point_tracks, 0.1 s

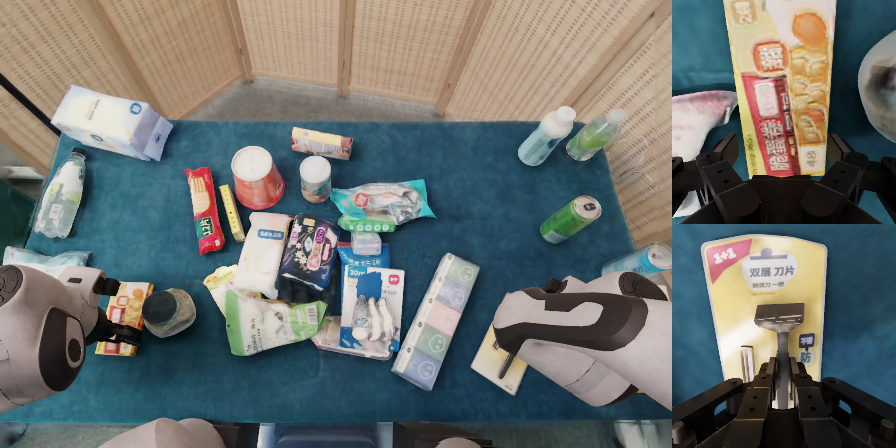R 369 249 793, -9 48 87, 83 53 -20, 10. L -444 230 791, -3 45 89, 99 11 -3, 79. Camera 851, 2 -38 -93
0: (552.9, 332.9, 0.688)
1: (512.0, 342.8, 0.796)
2: (525.8, 351.7, 0.790)
10: (82.7, 324.6, 0.684)
11: (139.5, 340.8, 0.790)
12: (91.5, 335.2, 0.792)

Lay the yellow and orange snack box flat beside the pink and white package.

0: (553.0, 332.9, 0.688)
1: (514.3, 344.3, 0.795)
2: (523.4, 350.2, 0.791)
10: (83.8, 326.0, 0.685)
11: (140.6, 340.8, 0.792)
12: (92.7, 335.4, 0.794)
